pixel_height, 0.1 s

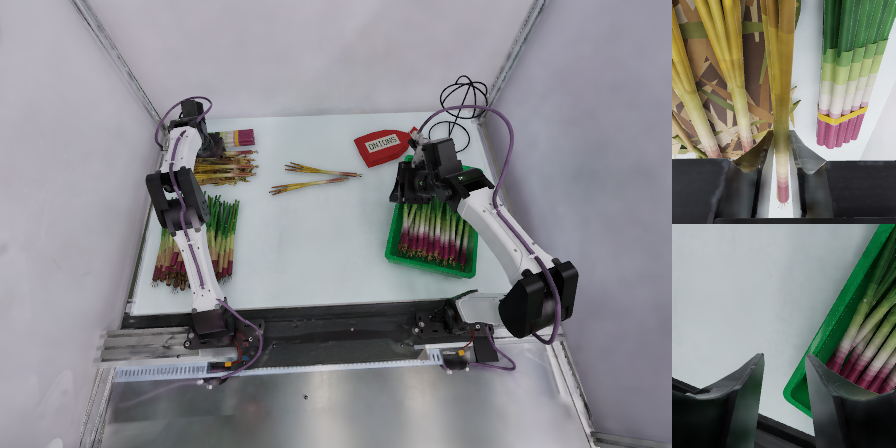R 158 773 474, -40 76 52, 92 34 20, 34. L -382 902 723, -15 90 40, -3 -41 91, 12. Camera 963, -1 89 45, 100 1 0

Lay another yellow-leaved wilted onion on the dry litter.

R399196192501500501500 L220158037497497503498
